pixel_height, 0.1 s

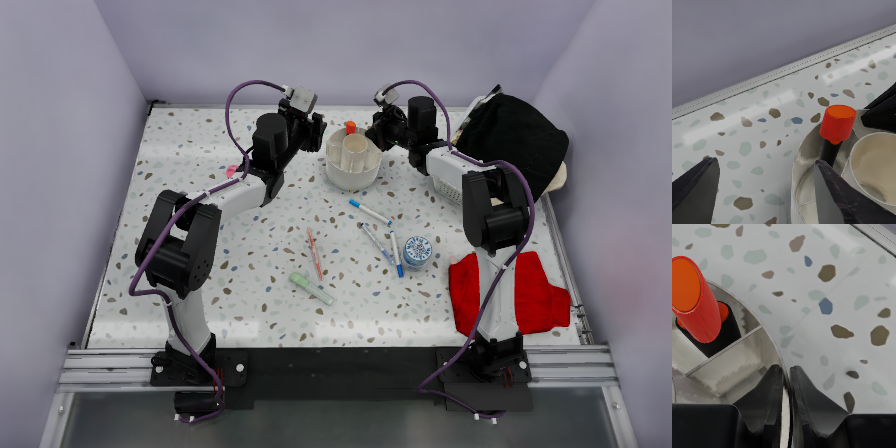R 110 850 732, -65 35 67, 71 -1 70, 6. L -32 741 670, 45 8 89, 89 1 -46, 47. Camera 945, 2 88 47, 100 -3 0

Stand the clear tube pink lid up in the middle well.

R369132095500500500494 L278128217503484496517
